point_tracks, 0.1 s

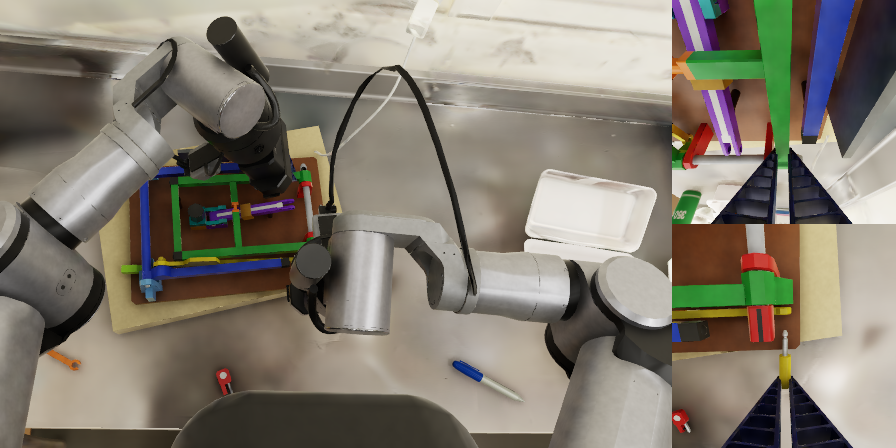R -14 116 830, -16 17 97, 98 -8 17, 10. L -70 -76 853, 21 27 94, -14 -94 31, 12. Camera 878, 14 -32 -94
0: (340.2, 296.7, 0.713)
1: (317.3, 301.0, 0.827)
2: (336.7, 299.1, 0.832)
10: (265.2, 143.4, 0.740)
11: (289.8, 165.8, 0.858)
12: (292.1, 184.5, 0.848)

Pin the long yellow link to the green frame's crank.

0: (340.1, 294.9, 0.716)
1: (320.5, 299.2, 0.831)
2: (333.3, 297.7, 0.834)
10: (265.2, 143.5, 0.740)
11: (290.3, 169.3, 0.856)
12: (291.7, 181.0, 0.850)
